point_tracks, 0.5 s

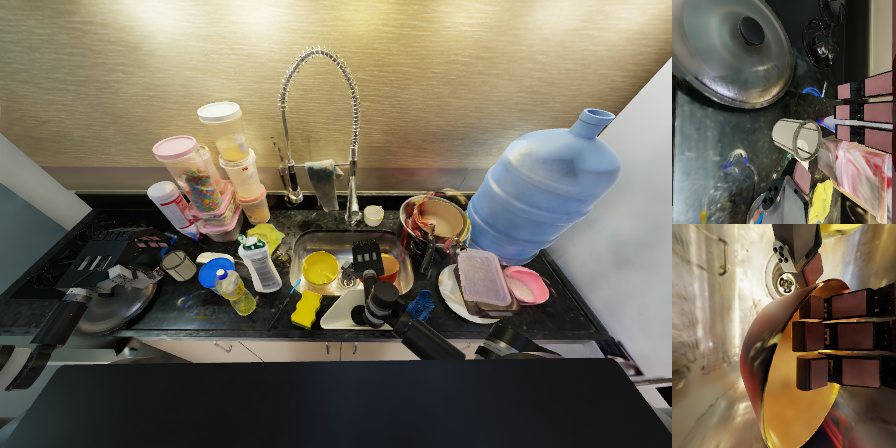R 100 198 938, -64 8 76, 73 -26 64, 0, tips -16 93 162, -26 96 126, -25 100 89, -22 120 66. L -566 128 688, 77 -20 60, 63 39 -67, 87, tips -26 -96 160, 3 -186 191, -4 -210 167, -4 -228 136. Base. Camera 724, 0 -67 -74
0: (381.7, 272.6, 0.846)
1: (357.8, 271.1, 0.931)
2: (360.8, 269.3, 0.944)
3: (-0.016, 0.093, 0.162)
4: (-0.026, 0.096, 0.126)
5: (-0.025, 0.100, 0.089)
6: (-0.022, 0.120, 0.066)
10: (102.7, 277.8, 0.616)
11: (157.9, 273.7, 0.652)
12: (155.4, 256.1, 0.724)
13: (-0.026, -0.096, 0.160)
14: (0.003, -0.186, 0.191)
15: (-0.004, -0.210, 0.167)
16: (-0.004, -0.228, 0.136)
base: (0.000, 0.000, 0.000)

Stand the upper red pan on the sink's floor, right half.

0: (381.7, 272.1, 0.848)
1: (355.6, 272.0, 0.924)
2: (362.9, 267.5, 0.954)
3: (-0.022, 0.092, 0.162)
4: (-0.038, 0.121, 0.150)
5: (-0.039, 0.141, 0.126)
6: (-0.035, 0.161, 0.101)
10: (102.7, 277.8, 0.616)
11: (157.9, 273.7, 0.652)
12: (155.5, 256.2, 0.724)
14: (0.003, -0.187, 0.192)
15: (-0.003, -0.211, 0.167)
